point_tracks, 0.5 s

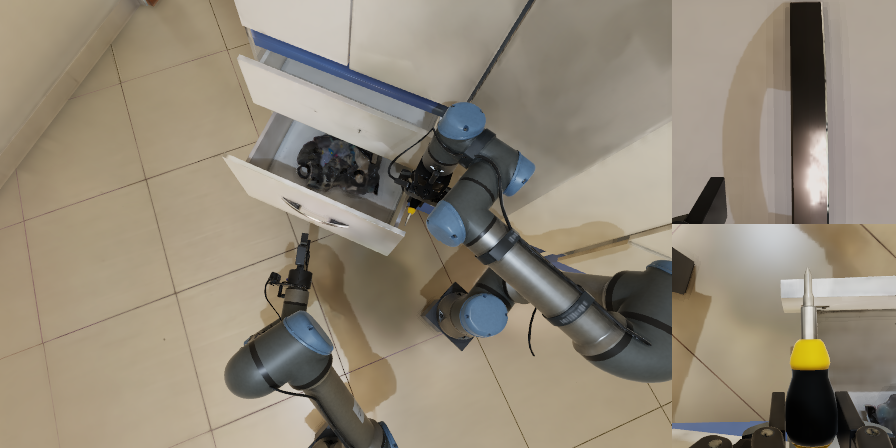R 213 -64 914, -8 42 90, -91 -41 11, 27. L -95 39 1120, 13 -96 26, 0 -26 -97, 88. Camera 1269, 0 -26 -97
0: (431.0, 174.9, 0.806)
1: (424.5, 203.3, 0.912)
2: (408.0, 196.2, 0.917)
10: (300.9, 272.8, 1.090)
11: (305.3, 232.2, 1.068)
12: (307.9, 239.6, 1.172)

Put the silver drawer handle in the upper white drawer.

0: (430.9, 174.9, 0.806)
1: (419.7, 201.3, 0.914)
2: (412.7, 198.3, 0.916)
10: (301.9, 267.8, 1.094)
11: (306.6, 228.2, 1.084)
12: (308.6, 234.3, 1.165)
